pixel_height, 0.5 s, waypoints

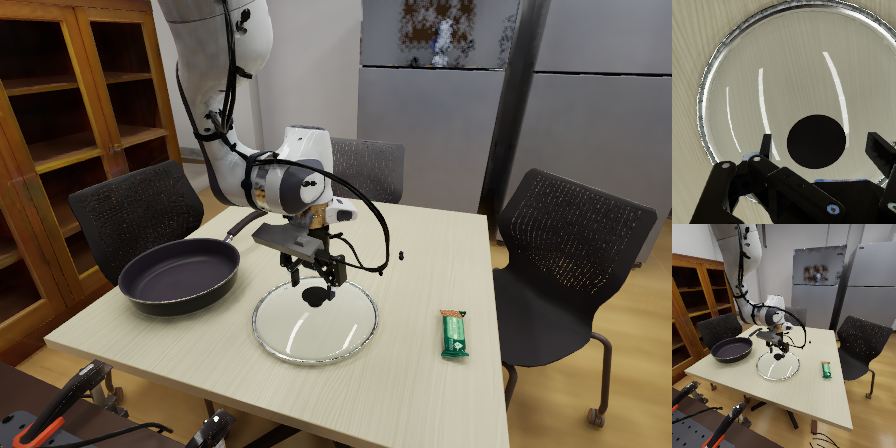R -52 476 613, -1 100 -3, -85 1 52, 87. Camera 552, 0 46 89, 100 1 0

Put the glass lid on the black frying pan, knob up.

R315298057503501499500
